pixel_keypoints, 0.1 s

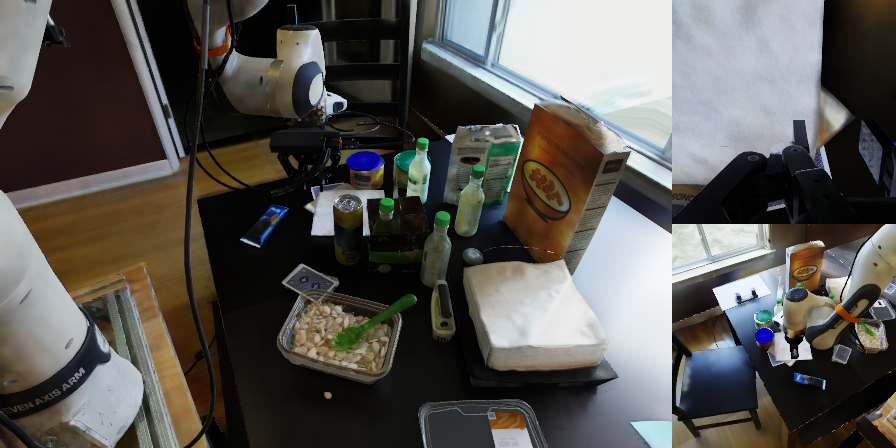R -54 -87 965, 4 76 65, -100 -1 7, 34. Camera 635, -4 -76 -65

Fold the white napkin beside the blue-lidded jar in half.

R473378510490447509465446509
